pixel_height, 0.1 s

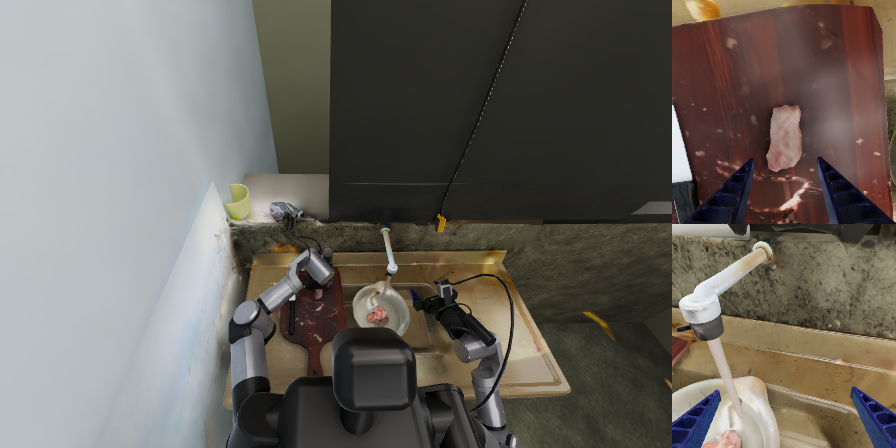R 366 909 526, -29 29 91, 95 -1 31, 103. L -46 1038 580, 1 96 27, 100 0 -3, 53. Camera 1216, 2 73 68, 100 -3 0

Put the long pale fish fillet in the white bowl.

L319291150499499500493
